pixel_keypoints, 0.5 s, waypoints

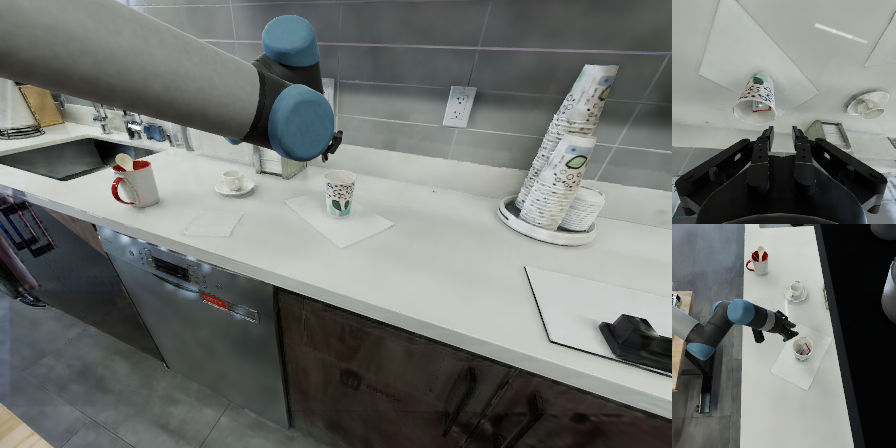R -48 -168 652, 6 32 95, -99 -11 10, 30. Camera 385, 3 -85 -53

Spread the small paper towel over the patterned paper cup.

R399401569423455541404454534
